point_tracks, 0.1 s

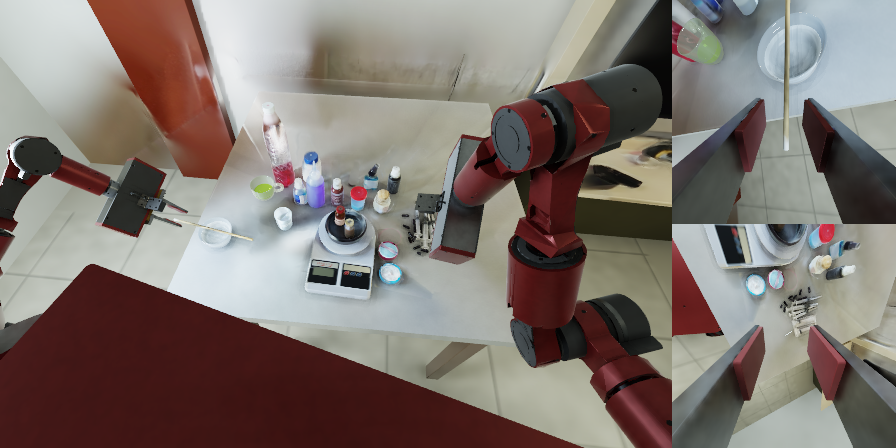R 181 -4 544, 10 24 97, 25 -94 21, 36. L -390 -17 790, 56 38 74, -26 93 -28, 30. Base. Head 20 54. Camera 711, 1 -58 -82
0: (462.5, 199.3, 0.428)
1: (439.2, 237.0, 0.539)
2: (445.3, 206.1, 0.550)
10: (127.4, 195.8, 0.701)
11: (173.9, 226.7, 0.783)
12: (182.0, 207.9, 0.797)
base: (0.000, 0.000, 0.000)
head: (0.340, 0.949)

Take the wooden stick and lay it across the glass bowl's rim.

0: (462.5, 199.2, 0.428)
1: (439.3, 236.5, 0.539)
2: (445.2, 206.5, 0.550)
10: (117.7, 189.5, 0.688)
11: (166.0, 221.6, 0.770)
12: (174.3, 202.7, 0.784)
